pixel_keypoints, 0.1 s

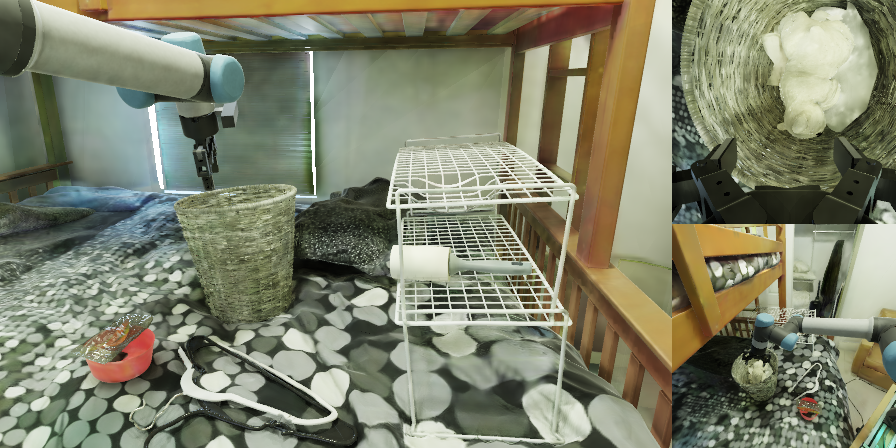R -279 -104 1031, 4 83 56, 11 55 -83, 79. Camera 511, -1 -95 -30

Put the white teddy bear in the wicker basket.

R353338417369402430363438420
